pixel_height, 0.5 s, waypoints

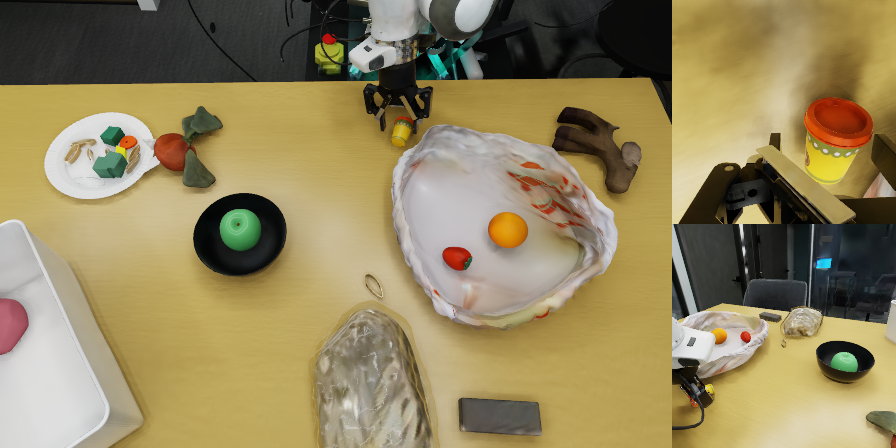R 141 790 651, 14 95 -28, 93 -23 -29, 66. Camera 818, 0 88 47, 100 0 0

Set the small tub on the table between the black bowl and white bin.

R401131028499500500501
